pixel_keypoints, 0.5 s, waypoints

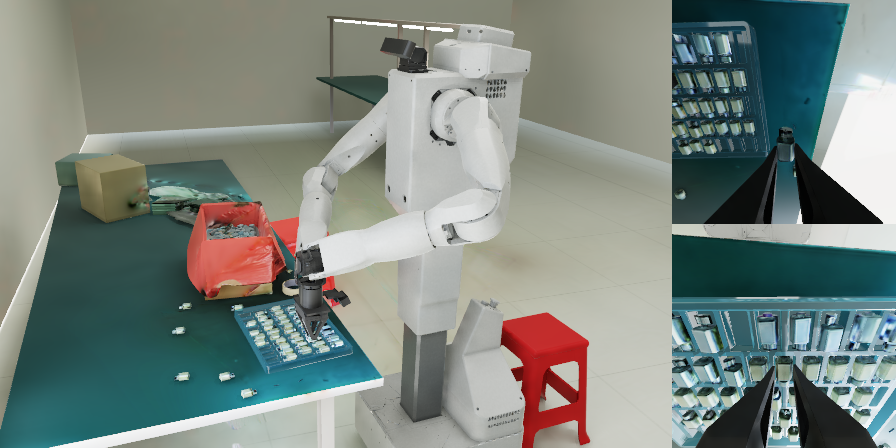R -83 314 1852, 0 94 34, 39 31 -87, 21. L -64 294 1617, 0 94 34, 39 31 -87, 19. Camera 951, 0 -94 -34

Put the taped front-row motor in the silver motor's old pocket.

R472595498470642500476654495 L476603500478667502475659498
